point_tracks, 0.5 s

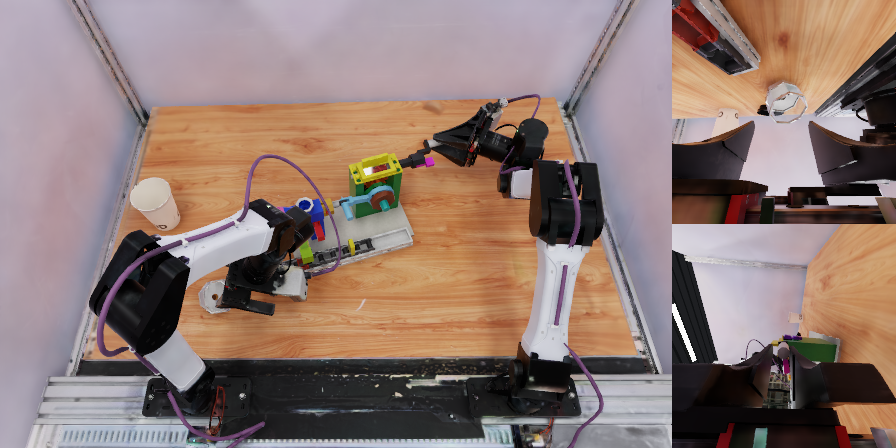R 224 -183 1039, -90 -38 23, 3 46 89, 25. L -216 121 949, -39 47 79, -5 85 -53, 85. Camera 955, -4 -51 -86
0: (491.8, 159.7, 1.011)
1: (440.3, 134.0, 1.019)
2: (436.9, 146.6, 1.058)
10: (241.8, 259.8, 0.854)
11: (223.2, 309.2, 0.921)
12: (232.3, 261.2, 0.977)

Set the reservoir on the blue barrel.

0: (491.7, 159.8, 1.011)
1: (440.2, 134.1, 1.019)
2: (436.9, 146.6, 1.058)
10: (237.3, 272.6, 0.849)
11: (215.0, 314.2, 0.925)
12: (236.1, 267.3, 0.977)
